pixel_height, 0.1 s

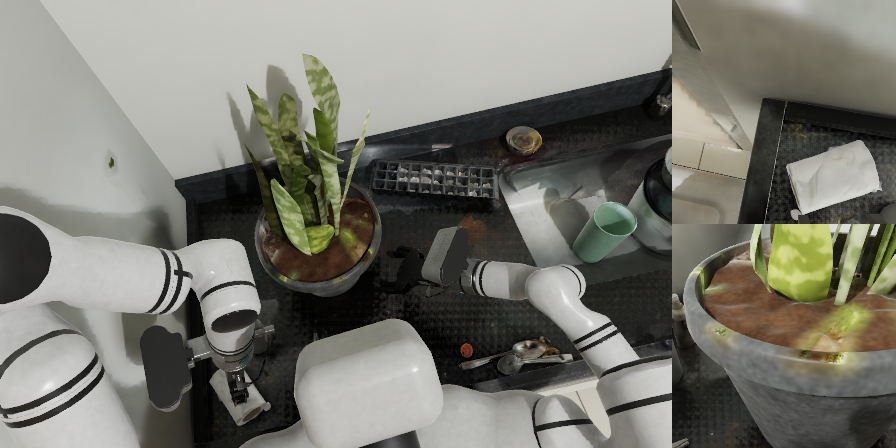R 4 845 354, -74 58 35, 43 0 90, 62. L -250 748 131, -26 96 -11, -36 0 93, 45. Camera 960, -10 87 48, 99 11 0

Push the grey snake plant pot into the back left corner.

R385268114 L235380211500500500499
